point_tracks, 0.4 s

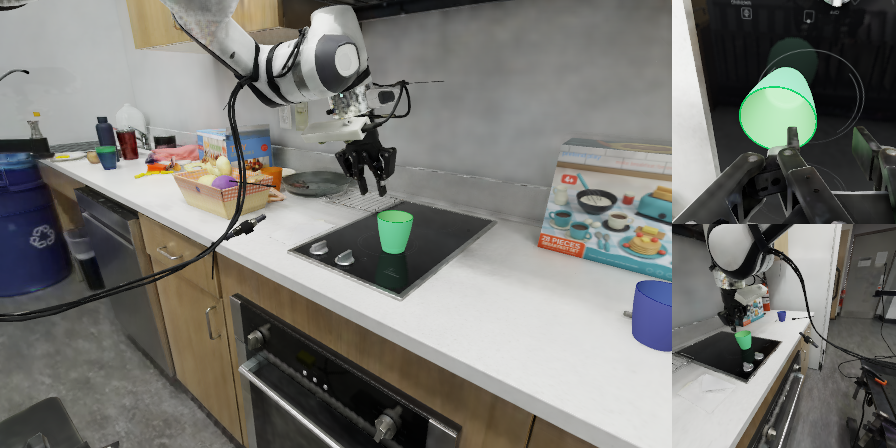R 80 -73 766, 26 85 46, -77 -11 63, 44. Camera 350, -1 -93 -37
0: (360.4, 136.4, 0.711)
1: (385.7, 190.9, 0.746)
2: (361.0, 189.5, 0.786)

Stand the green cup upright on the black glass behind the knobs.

done
